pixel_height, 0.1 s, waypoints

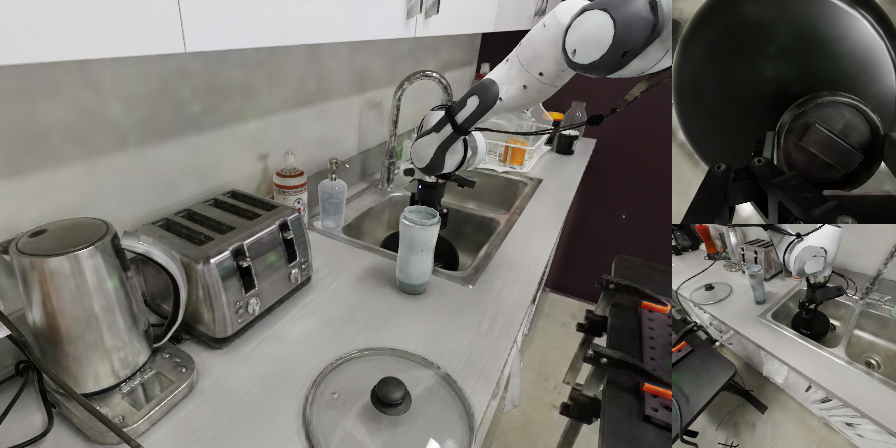R 258 541 1000, -1 100 -1, 43 0 -90, 78. Camera 703, 1 46 89, 100 -2 0

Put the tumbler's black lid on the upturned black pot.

R422239135501500499460
